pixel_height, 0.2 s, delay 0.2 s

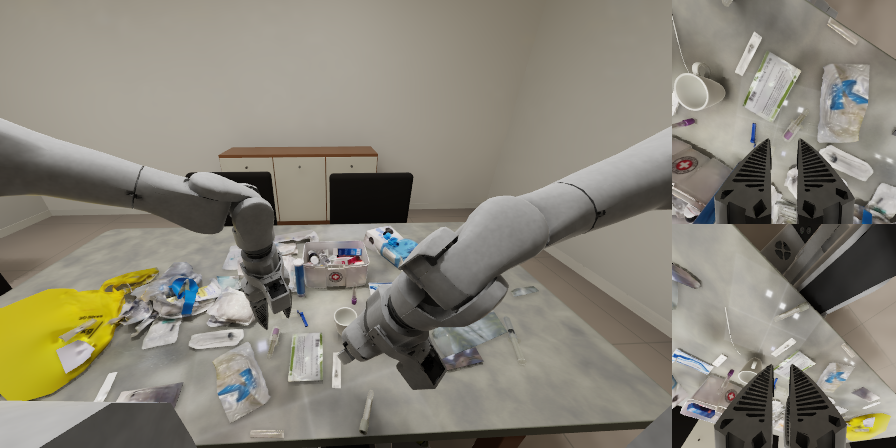R 26 461 329, -28 88 38, -72 7 -69, 28. L -155 506 453, 0 99 17, -83 9 -54, 48. Base. Camera 574, 0 46 89, 100 0 0

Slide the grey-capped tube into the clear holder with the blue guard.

R354360102484529502499 L279312071496469495502 B500500500
